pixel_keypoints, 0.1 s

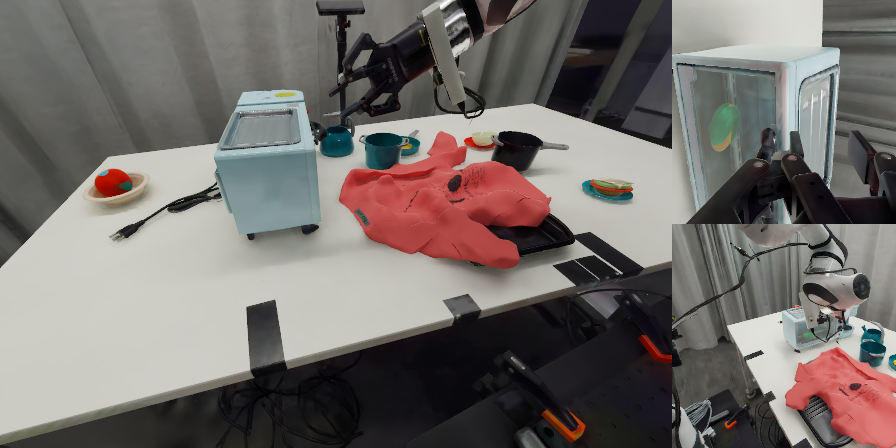R 8 -219 491, -85 47 25, -52 -62 -59, 40. Camera 399, -4 -78 -62

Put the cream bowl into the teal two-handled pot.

R571258489519341483504301490
